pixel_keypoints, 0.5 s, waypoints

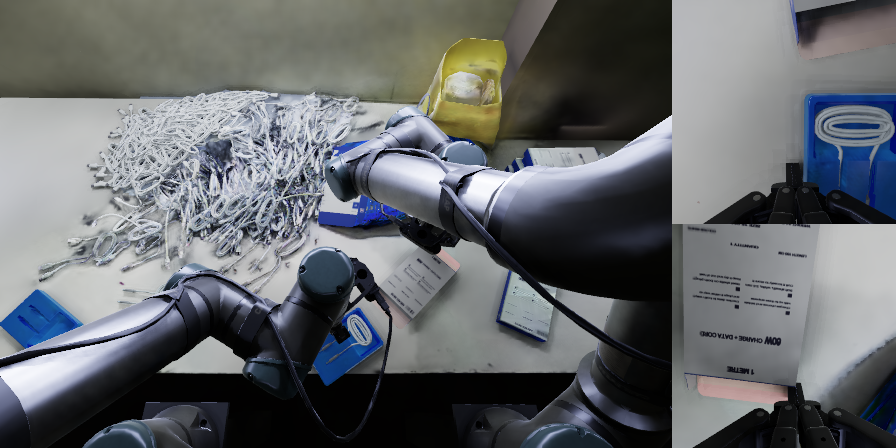R 213 38 812, 2 43 90, -78 -55 29, 1. L -19 204 722, 0 45 89, 57 73 -37, 0. Camera 757, 0 -46 -89

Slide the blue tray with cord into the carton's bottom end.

R601490500591526501586521499 L494643483498666486492655485
